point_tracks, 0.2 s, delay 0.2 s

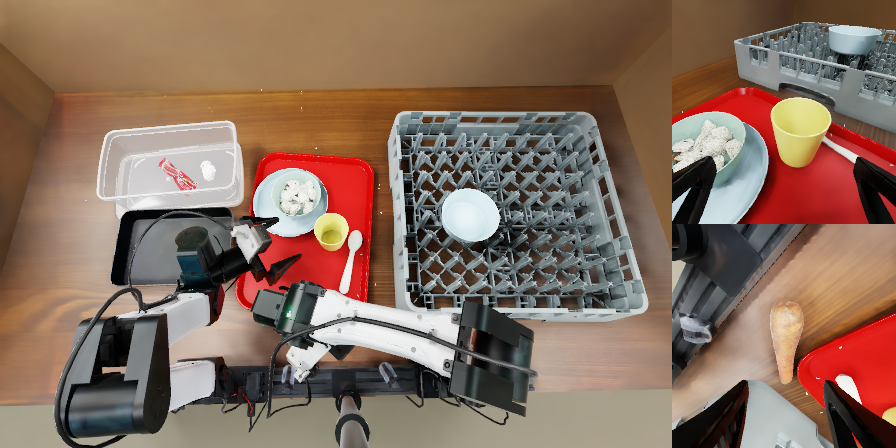R 11 211 728, 24 36 90, -71 -57 41, 53. L -108 32 777, 83 -39 40, 53 79 -32, 94. Camera 862, 0 -35 -94
0: (325.6, 323.9, 0.620)
1: (355.1, 343.8, 0.713)
2: (328.6, 318.5, 0.743)
10: (230.8, 263.9, 0.729)
11: (297.8, 261.3, 0.759)
12: (271.8, 218.0, 0.795)

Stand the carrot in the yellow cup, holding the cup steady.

0: (322.8, 336.6, 0.665)
1: (355.0, 349.7, 0.759)
2: (329.9, 325.1, 0.790)
10: (230.8, 263.9, 0.729)
11: (297.9, 261.4, 0.759)
12: (271.7, 217.8, 0.795)
